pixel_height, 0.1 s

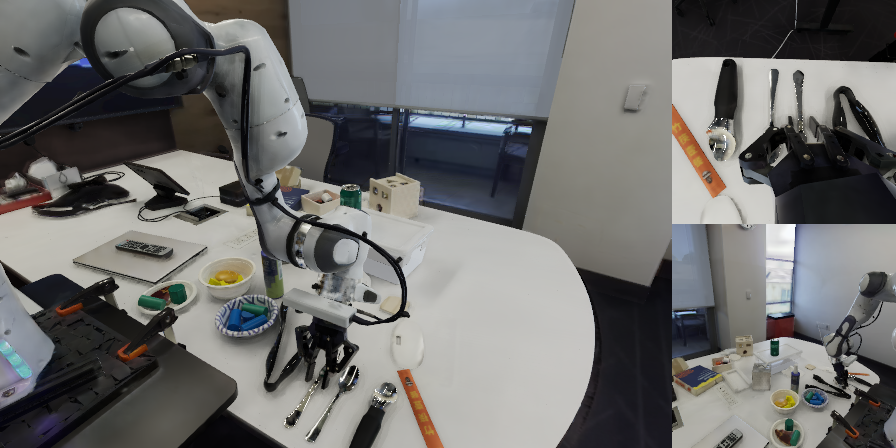R -47 598 531, -23 88 -42, -87 0 49, 34. Camera 614, -1 43 90, 100 2 0

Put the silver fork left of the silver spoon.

R317367047500500500499
